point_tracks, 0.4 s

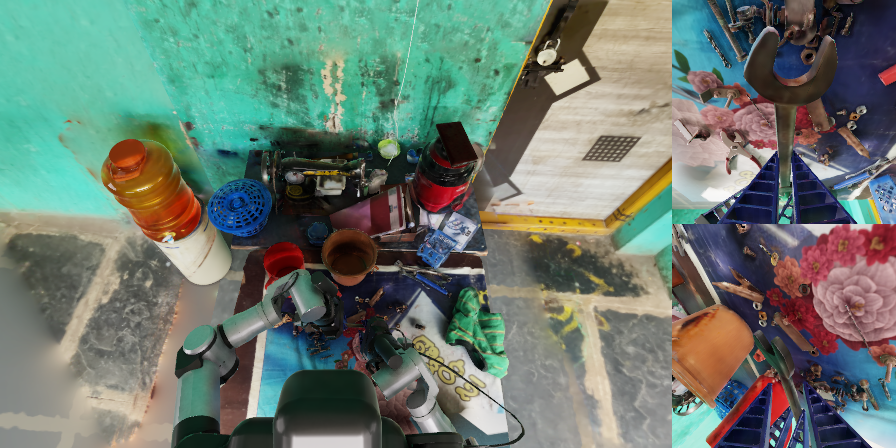R 80 310 1204, -18 -13 98, -24 97 8, 30. L 27 305 1210, 33 48 81, 3 -87 50, 13. Camera 1310, -1 -50 -87
0: (373.5, 343.6, 1.087)
1: (364.6, 319.1, 1.202)
2: (360.5, 334.8, 1.206)
10: (331.6, 313.2, 1.112)
11: (345.1, 319.6, 1.218)
12: (345.0, 330.4, 1.202)

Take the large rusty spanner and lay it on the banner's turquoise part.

0: (377.3, 344.9, 1.071)
1: (368.1, 320.1, 1.187)
2: (363.8, 336.1, 1.190)
10: (328.7, 315.5, 1.119)
11: (342.4, 323.7, 1.221)
12: (342.3, 330.3, 1.212)
